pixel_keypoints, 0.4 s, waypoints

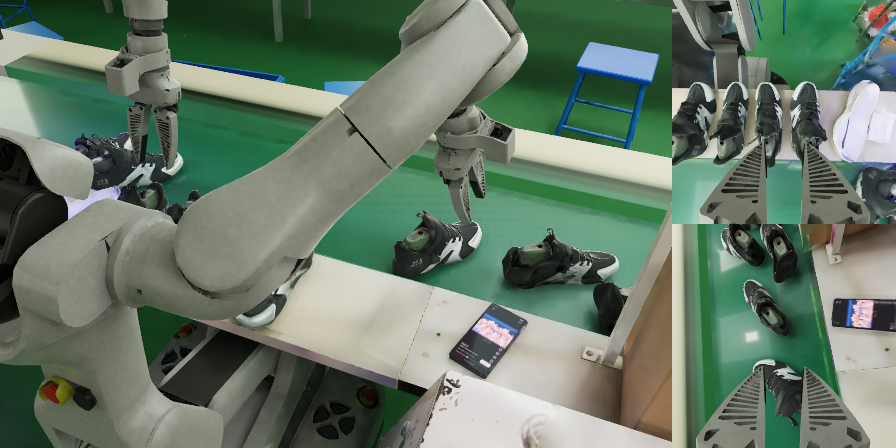R 261 -37 1110, 30 64 71, -50 74 -45, 57. L -357 -129 1142, -8 88 47, -93 -24 29, 57. Camera 833, 0 -77 -64

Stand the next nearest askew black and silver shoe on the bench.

R707443503700485513715530493 L316313500303396501338408499
